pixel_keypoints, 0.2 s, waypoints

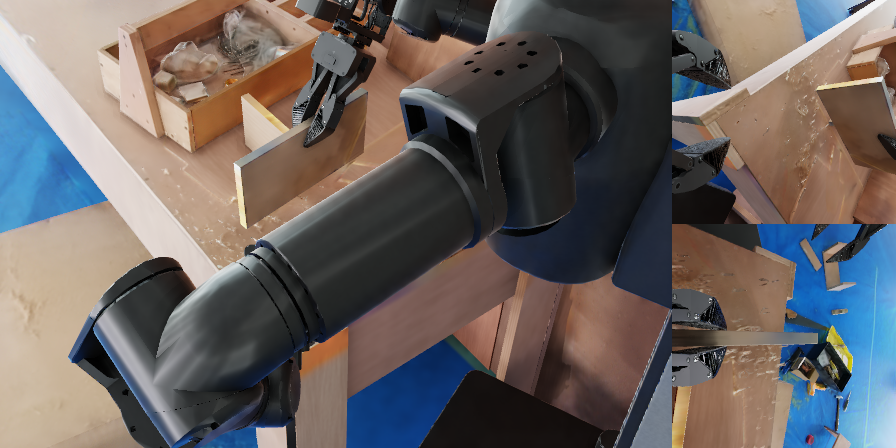R -49 -135 1373, -44 86 26, -68 -51 53, 16. L -83 137 1207, -1 -8 100, 100 -1 1, 55. Camera 1037, 0 -71 -70

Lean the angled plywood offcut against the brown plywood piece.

R516239491478342498472332493 L434676500469648500411649500
